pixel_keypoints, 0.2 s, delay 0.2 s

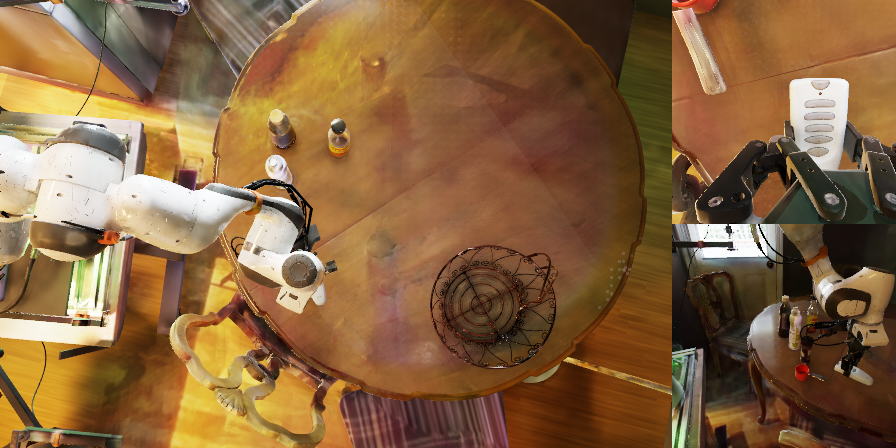R -64 132 1391, 2 11 99, 95 -32 2, 49. Camera 1444, 0 -12 -99

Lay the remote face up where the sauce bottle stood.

R494553491489559491500553491
